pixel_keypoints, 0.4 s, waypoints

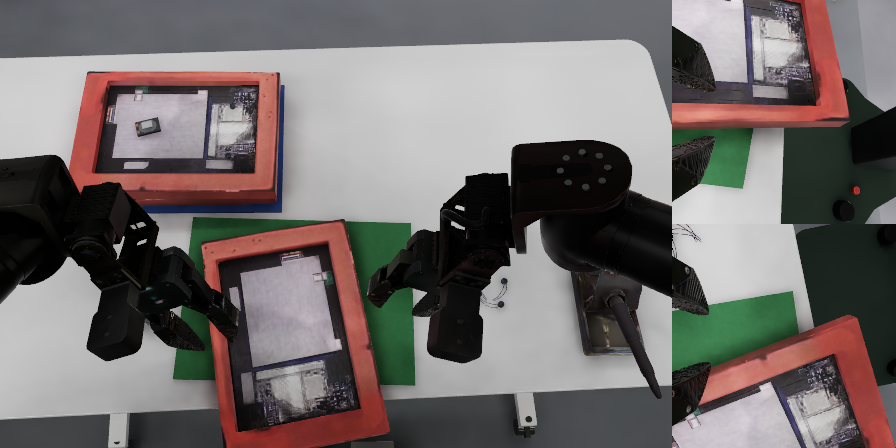R 85 112 826, -27 46 84, -95 -26 -17, 46. L -164 160 828, 37 64 67, -93 29 23, 43. Camera 859, 2 -39 -92

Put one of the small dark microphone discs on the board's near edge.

R654575498637635496606600518 L332601501375677496387671508
